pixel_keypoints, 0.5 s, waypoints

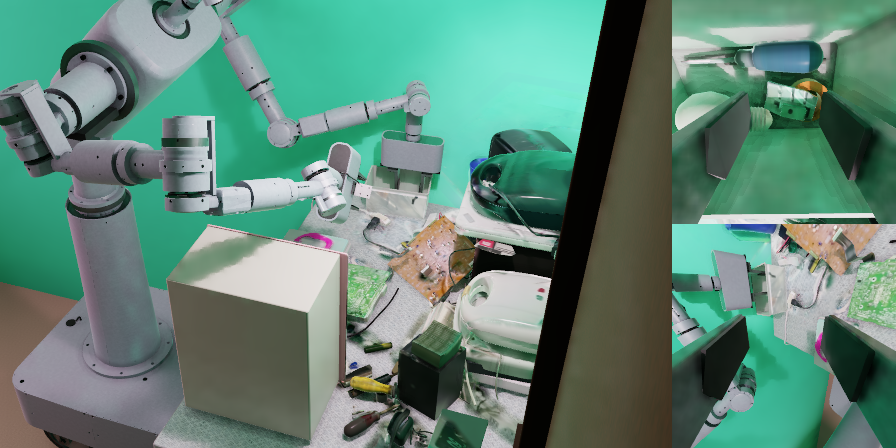R 42 -68 1838, 27 10 96, -22 97 -4, 60. L 193 -78 2218, -1 81 59, 97 16 -20, 56. Camera 1293, 0 -81 -59

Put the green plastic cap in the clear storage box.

R506442499524427499516480499 L578362472588426472564417476
